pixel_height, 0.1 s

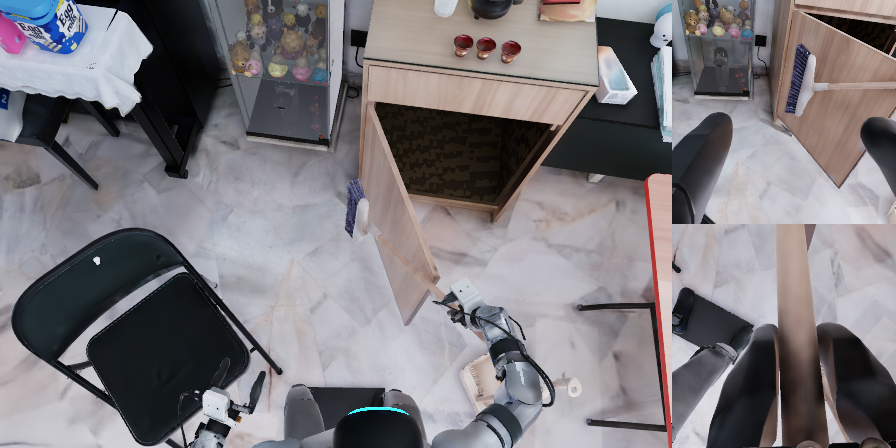R 286 1154 231, -21 93 29, 85 2 52, 18. L -204 1058 90, 33 23 91, 94 -18 -29, 69. Camera 1869, -1 93 37, 100 1 0

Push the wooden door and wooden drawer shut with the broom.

R474309724506505494482 L244370811500500500501
